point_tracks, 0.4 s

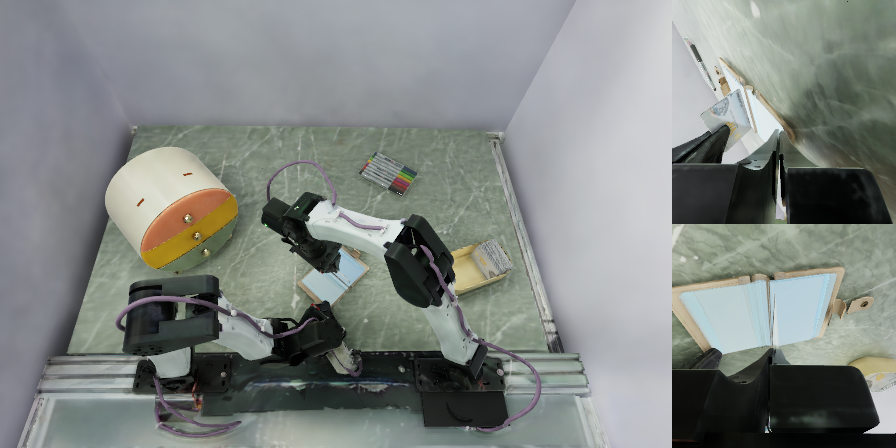R -8 103 980, 15 36 92, 65 -74 18, 1. L -21 199 971, 49 -17 85, -44 79 42, 0. Camera 948, 4 -52 -85
0: (323.8, 252.1, 0.869)
1: (330.0, 269.9, 0.978)
2: (335.5, 263.4, 0.982)
10: (298.4, 326.6, 0.869)
11: (325.4, 310.1, 0.976)
12: (329.0, 304.2, 0.967)

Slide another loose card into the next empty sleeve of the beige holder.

0: (323.9, 249.9, 0.873)
1: (330.6, 267.8, 0.982)
2: (336.0, 261.5, 0.985)
10: (296.7, 327.3, 0.873)
11: (322.5, 312.3, 0.981)
12: (326.3, 306.3, 0.973)
